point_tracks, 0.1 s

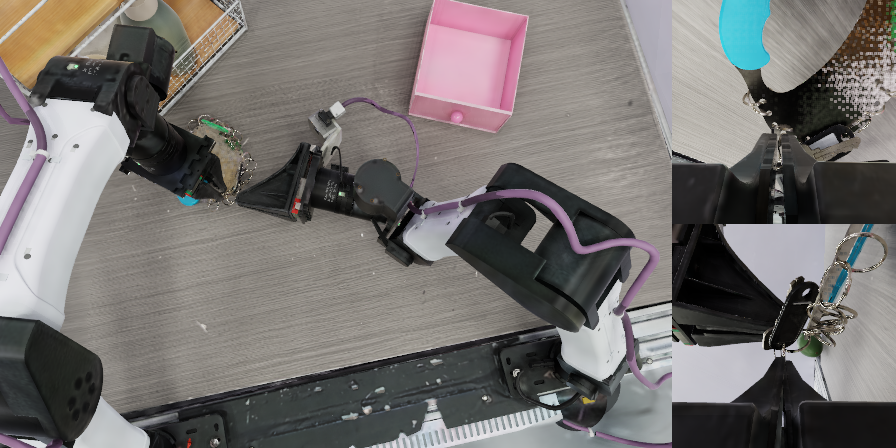R -122 -38 660, -97 -23 7, 3 19 98, 1. L -170 -50 658, 6 22 97, 45 -88 16, 2. Camera 745, 1 -17 -99
0: (331.9, 216.9, 0.651)
1: (245.9, 194.7, 0.649)
2: (249.2, 198.6, 0.670)
10: (178.6, 157.2, 0.541)
11: (216.1, 180.9, 0.660)
12: (208.0, 194.9, 0.657)

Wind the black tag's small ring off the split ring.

0: (332.9, 217.3, 0.653)
1: (246.9, 196.5, 0.652)
2: (249.9, 200.1, 0.671)
10: (184.2, 153.1, 0.543)
11: (220.8, 180.9, 0.661)
12: (211.3, 191.9, 0.658)
